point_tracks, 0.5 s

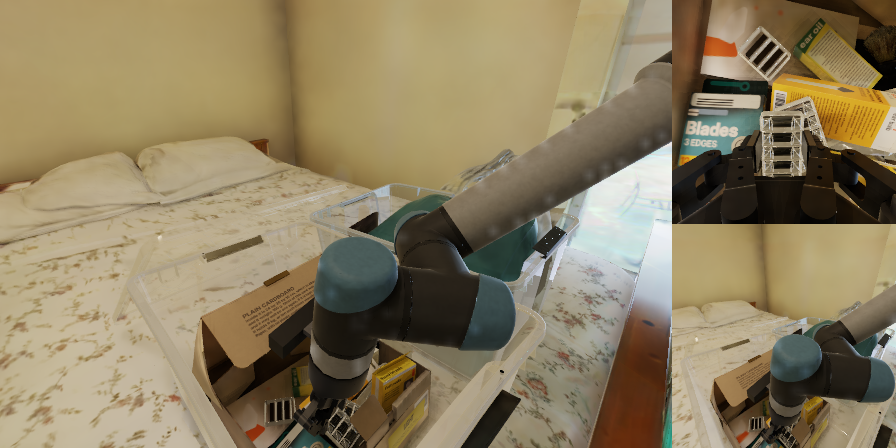R -9 275 477, -10 81 58, 62 -40 67, 35. Camera 561, -1 -91 -42
0: (338.3, 365.7, 0.408)
1: (317.6, 426.4, 0.459)
2: (341.4, 397.0, 0.496)

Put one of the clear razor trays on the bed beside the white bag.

0: (338.0, 302.8, 0.378)
1: (324.2, 366.1, 0.441)
2: (333.6, 356.0, 0.455)
